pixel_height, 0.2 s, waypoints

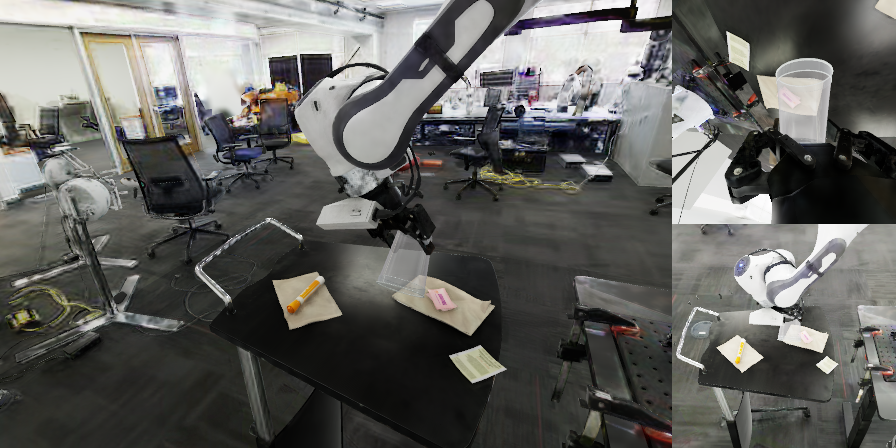R 132 331 588, 51 86 5, -62 32 72, 75. Camera 443, -2 42 91, 100 5 0

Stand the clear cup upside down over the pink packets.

R432245124540506478460
